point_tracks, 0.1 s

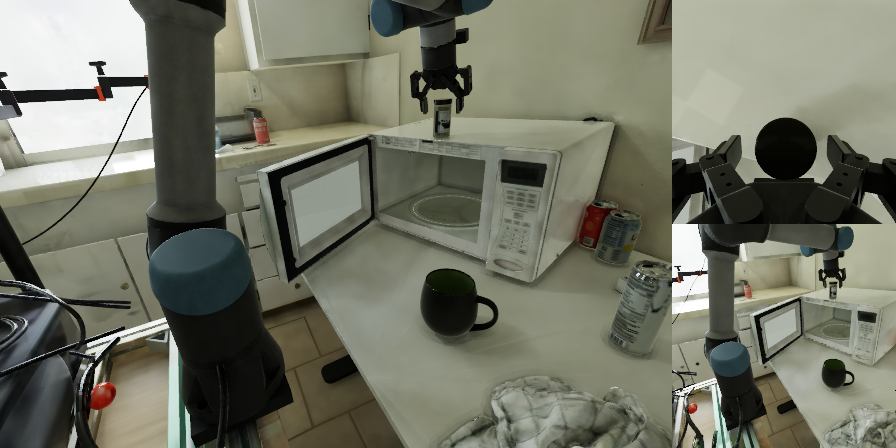R 267 -290 793, 26 74 62, 82 17 -55, 76. Camera 469, -9 -90 -42
0: (438.8, 58.5, 0.719)
1: (423.2, 109.8, 0.820)
2: (461.3, 108.7, 0.767)

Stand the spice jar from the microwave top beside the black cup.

0: (439.3, 63.0, 0.724)
1: (423.8, 113.5, 0.825)
2: (461.6, 112.6, 0.772)
